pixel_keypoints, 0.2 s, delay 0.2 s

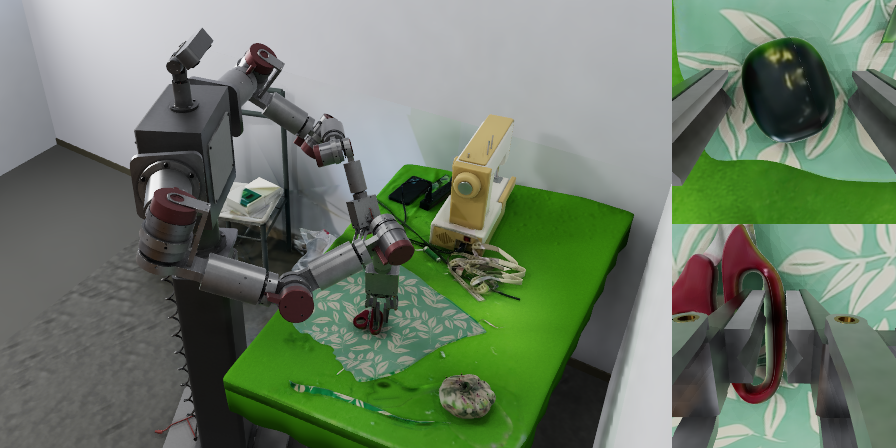R 120 244 1859, 3 69 73, 99 8 -12, 12. L 122 116 2064, 25 96 13, -82 28 -50, 65. Camera 1284, 0 -83 -56

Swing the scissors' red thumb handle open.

R546595500541636500549638500 L531497497529561497553547499
